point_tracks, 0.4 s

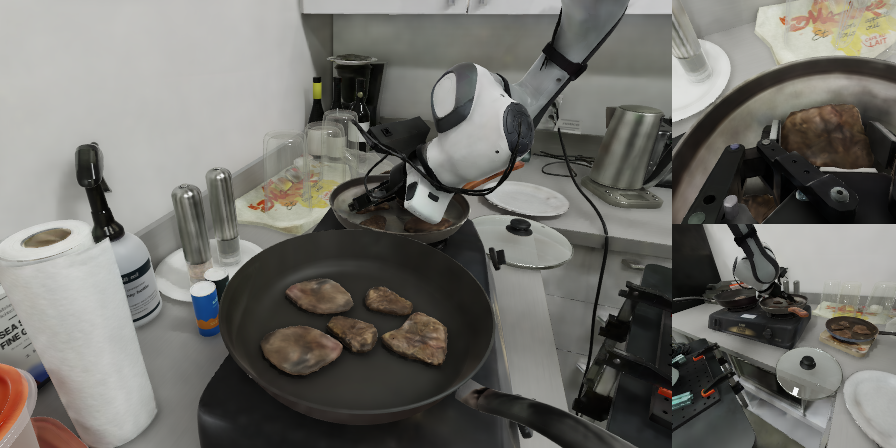R 59 -42 778, -54 24 81, 75 -31 59, 76. Camera 481, 1 -88 -48
0: (406.3, 183.9, 0.681)
1: (348.1, 209.8, 0.749)
2: (381.5, 196.6, 0.806)

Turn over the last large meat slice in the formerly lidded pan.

0: (407.8, 183.2, 0.678)
1: (357.1, 206.1, 0.759)
2: (375.4, 198.8, 0.790)
